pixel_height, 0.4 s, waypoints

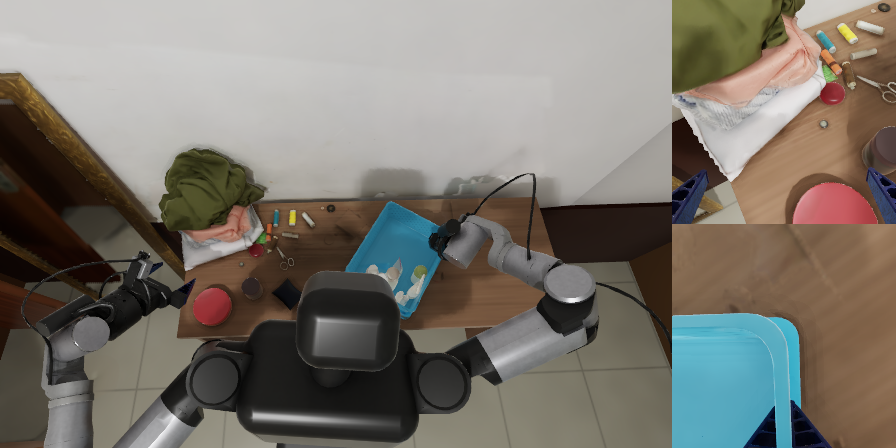R 344 1092 419, 9 94 33, 84 10 -53, 5. L -411 932 298, 35 59 73, 91 -1 -42, 103. Camera 1136, 1 90 43, 100 -1 0

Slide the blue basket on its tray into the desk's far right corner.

R472255043499532499495
